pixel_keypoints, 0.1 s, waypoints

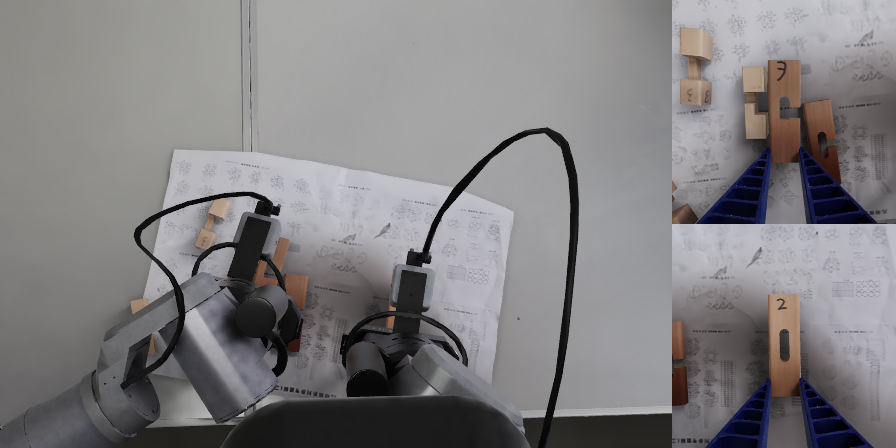R 70 132 1086, 1 -18 98, 99 15 2, 28. L -91 92 1102, 8 -9 99, 97 25 -6, 27. Camera 1129, 0 -20 -98

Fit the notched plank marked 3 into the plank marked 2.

R577711480538650476555653480 L385635477418613479401603479
